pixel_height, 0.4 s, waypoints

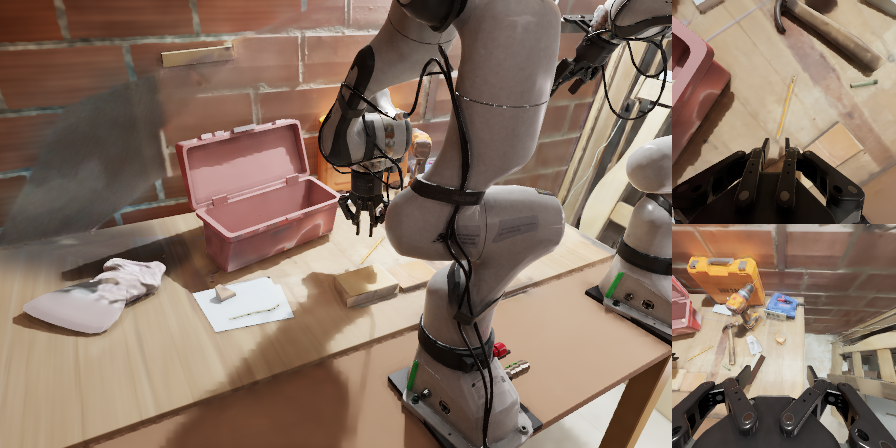R 580 249 1171, -23 87 43, 89 1 46, 90. L 73 543 969, 0 100 4, 97 1 -24, 29. Camera 633, 0 48 88, 100 0 0

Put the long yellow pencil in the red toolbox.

L373228081495532501499
